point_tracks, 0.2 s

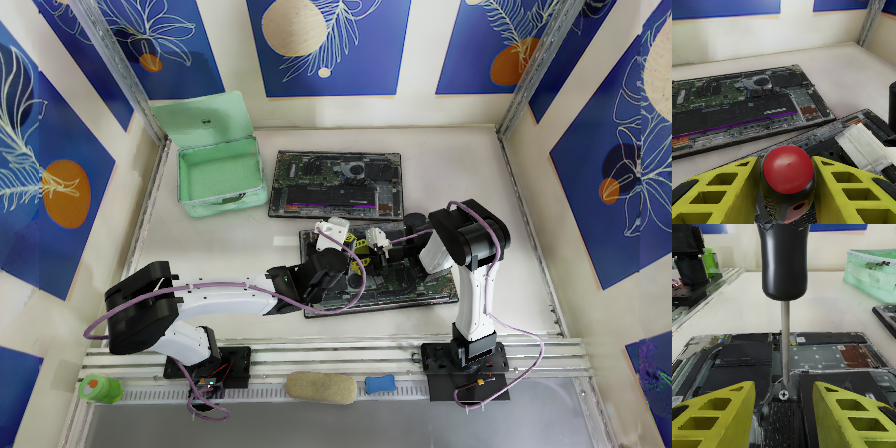R 42 90 980, -99 13 11, -6 -85 52, 34. L 12 26 875, 33 -59 74, 94 27 -21, 30. Camera 951, -1 -50 -86
0: (397.1, 252.4, 0.967)
1: (352.6, 267.3, 0.966)
2: (350.9, 249.1, 0.994)
10: (322.7, 269.3, 0.786)
11: (351.0, 238.0, 0.869)
12: (331.1, 232.2, 0.880)

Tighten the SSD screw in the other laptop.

0: (397.1, 252.4, 0.967)
1: (352.6, 267.4, 0.966)
2: (350.9, 248.9, 0.994)
10: (323.9, 270.3, 0.794)
11: (345.7, 237.7, 0.881)
12: (337.8, 235.5, 0.885)
